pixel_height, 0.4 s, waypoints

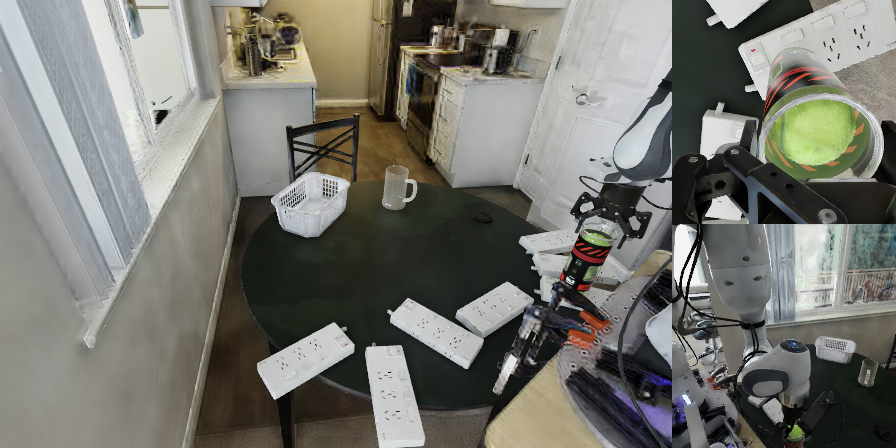R 654 525 728, 0 100 0, 69 0 -72, 87. Camera 738, 1 55 83, 100 -1 0

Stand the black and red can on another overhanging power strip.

R596240213500500500448
